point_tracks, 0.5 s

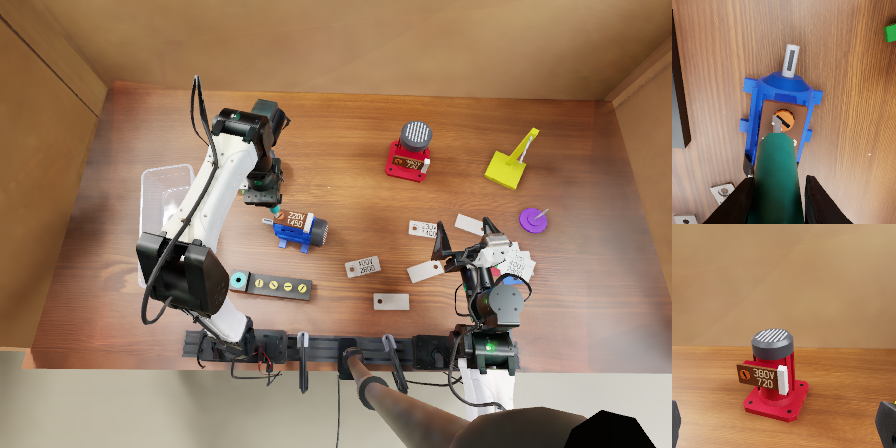R 262 2 753, -12 -94 33, 99 -9 10, 95. L -145 -53 807, 0 39 92, 3 -92 39, 22. Camera 930, -1 -36 -93
0: (477.7, 282.4, 0.714)
1: (436.5, 227.3, 0.748)
2: (489.7, 222.3, 0.759)
10: (260.1, 171.5, 0.696)
11: (271.3, 191.5, 0.815)
12: (269.3, 208.4, 0.799)

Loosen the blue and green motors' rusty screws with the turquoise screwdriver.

0: (477.7, 282.4, 0.713)
1: (436.6, 227.2, 0.747)
2: (489.9, 222.3, 0.759)
10: (259.9, 170.8, 0.694)
11: (271.7, 194.4, 0.809)
12: (270.8, 202.6, 0.801)
